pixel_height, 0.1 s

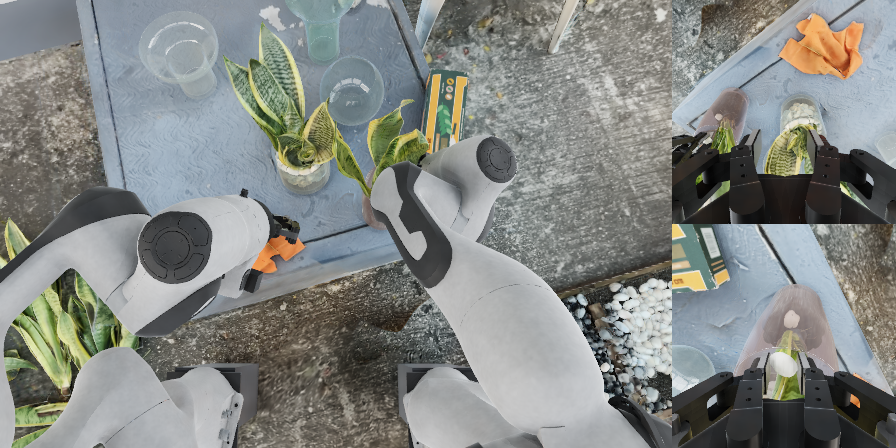R 126 908 324, -28 94 20, -30 12 -95, 24. L -120 723 208, 12 93 35, -94 0 33, 42. Camera 1406, -2 96 26, 100 2 0

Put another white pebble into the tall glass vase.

R403189499500500500480 L270218683
